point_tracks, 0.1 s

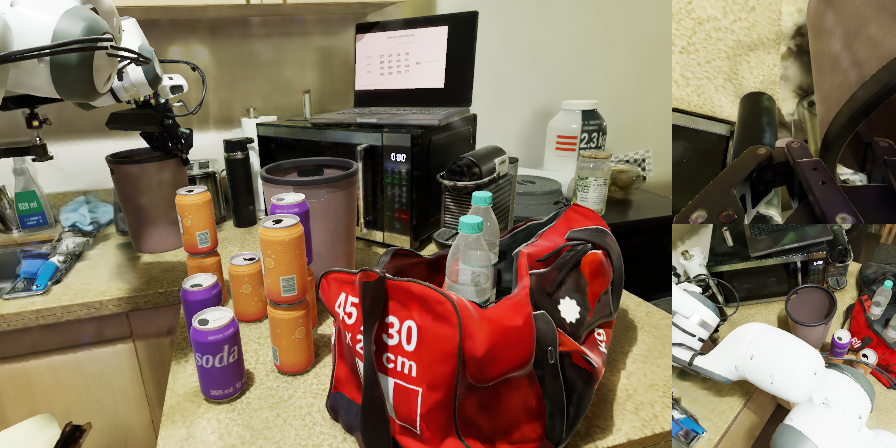R -401 -161 1132, 13 73 67, -96 -8 28, 36. Camera 438, -5 -94 -33
0: (159.8, 118.9, 1.051)
1: (188.2, 161.2, 1.124)
2: (169.2, 160.3, 1.140)

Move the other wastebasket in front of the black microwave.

0: (159.6, 119.0, 1.052)
1: (181.9, 160.9, 1.130)
2: (175.1, 160.6, 1.135)
